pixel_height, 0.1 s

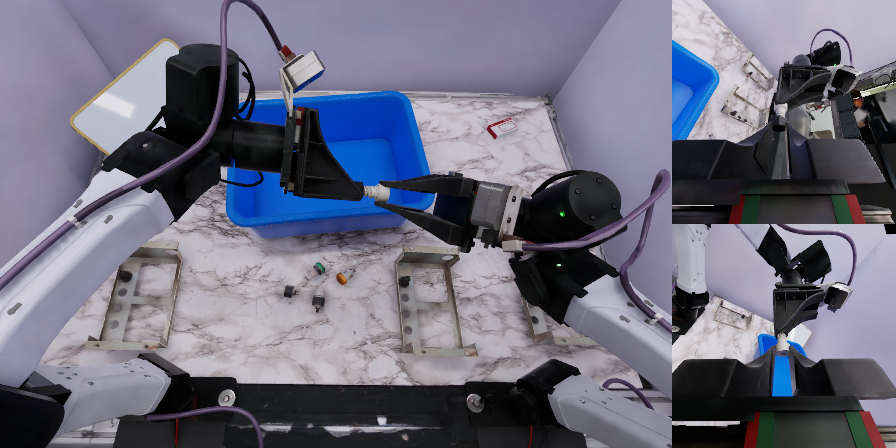R 73 394 249, -98 -16 10, 17 -60 78, 23. L 20 389 259, 98 19 0, 15 -78 -61, 21. Camera 715, 1 89 47, 100 -1 0

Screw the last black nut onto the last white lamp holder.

R390195321500500500477 L351186327500500500479
